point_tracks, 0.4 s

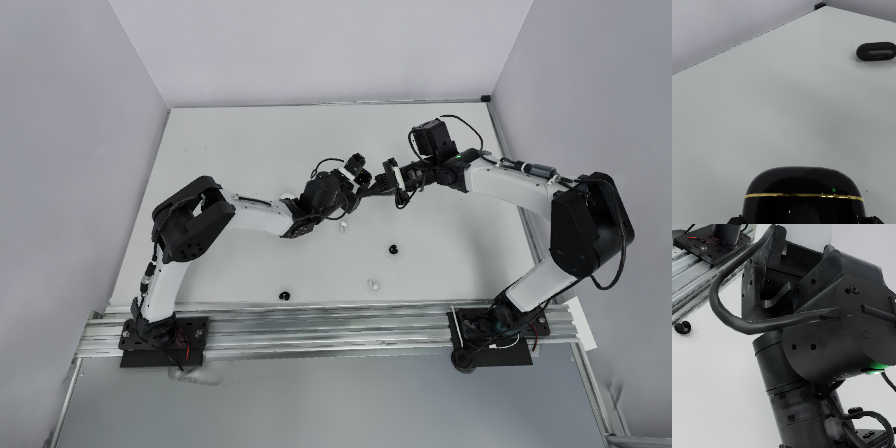R 65 -66 793, -92 33 22, -33 -94 5, 0. L 58 -116 938, 60 -49 63, 75 62 -24, 54. Camera 876, -2 -49 -87
0: (416.7, 175.3, 0.766)
1: (366.4, 198.8, 0.792)
2: (363.4, 190.4, 0.793)
10: (330.1, 200.4, 0.862)
11: (368.6, 188.4, 0.929)
12: (347.3, 172.0, 0.947)

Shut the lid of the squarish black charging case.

0: (416.7, 175.3, 0.766)
1: (366.4, 198.7, 0.792)
2: (363.4, 190.4, 0.793)
10: (336.7, 193.7, 0.915)
11: (367.9, 186.5, 0.997)
12: (350.3, 174.7, 1.014)
